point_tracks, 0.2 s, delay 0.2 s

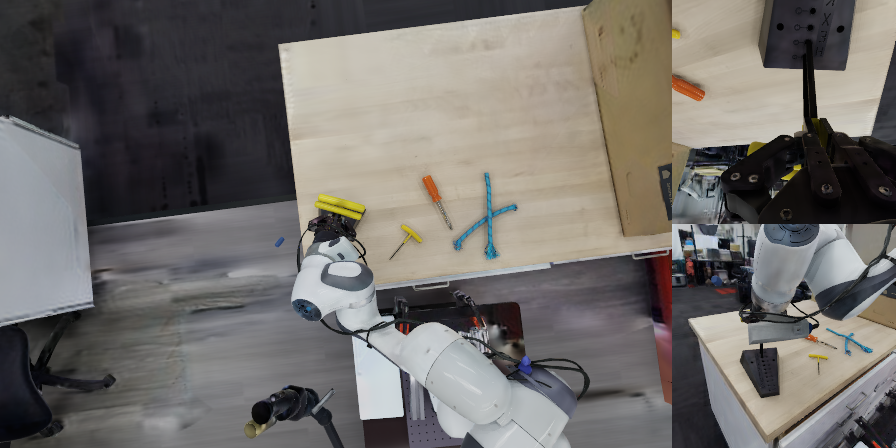R 4 -28 1106, 19 -61 77, -97 -26 4, 12. Camera 1271, 0 -7 -100
0: (328.2, 242.1, 1.014)
1: (342.8, 215.4, 1.105)
2: (331.8, 212.5, 1.106)

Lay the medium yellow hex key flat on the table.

0: (328.6, 243.1, 0.971)
1: (341.4, 214.6, 1.062)
2: (334.2, 212.6, 1.063)
